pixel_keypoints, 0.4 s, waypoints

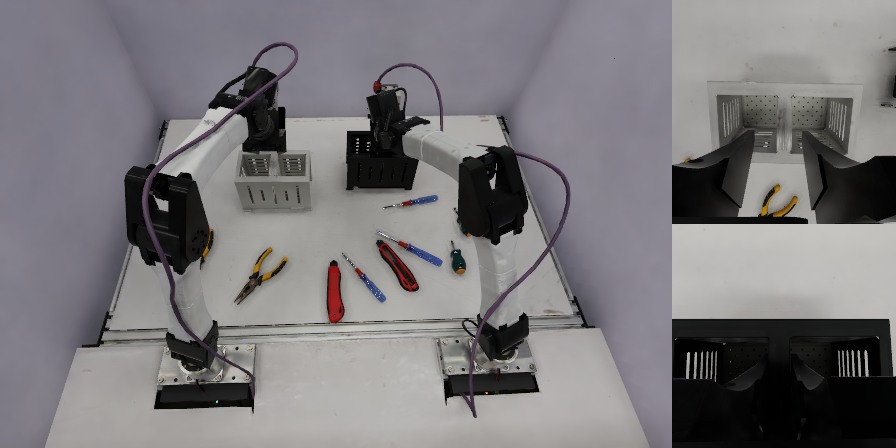R 125 -222 1009, 2 -32 95, 100 -1 -3, 20. L -167 -187 901, -4 -10 99, 100 -2 4, 46. Camera 858, 2 -53 -85

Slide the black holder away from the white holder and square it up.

R563369477554357476561357477 L425378497446385497419386498
